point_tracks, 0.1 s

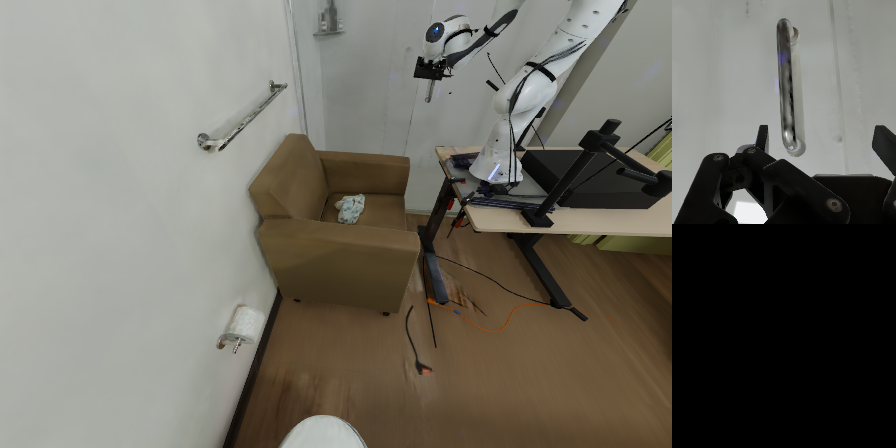R 510 -833 1224, 33 -20 92, -92 -29 27, 88. Camera 597, -2 -72 -69
0: (431.8, 59.1, 1.113)
1: (441.0, 70.7, 1.209)
2: (420.4, 68.6, 1.238)

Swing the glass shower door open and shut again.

0: (434.1, 61.8, 1.122)
1: (444.4, 72.8, 1.213)
2: (423.8, 71.4, 1.248)
